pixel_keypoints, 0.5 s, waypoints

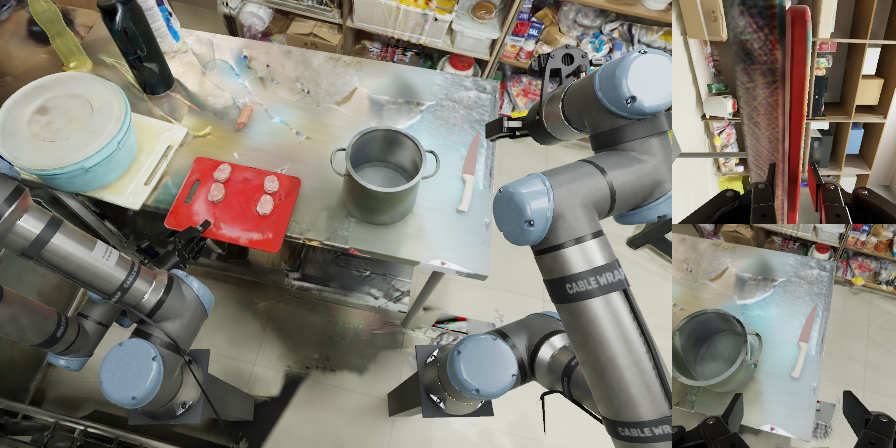R 334 -163 760, -1 -2 100, 100 -1 1, 88. L -357 9 1139, 59 -72 37, 1 -46 -89, 32. Camera 1022, 1 -46 -89

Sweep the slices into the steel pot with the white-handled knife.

L343549502373499515375504490
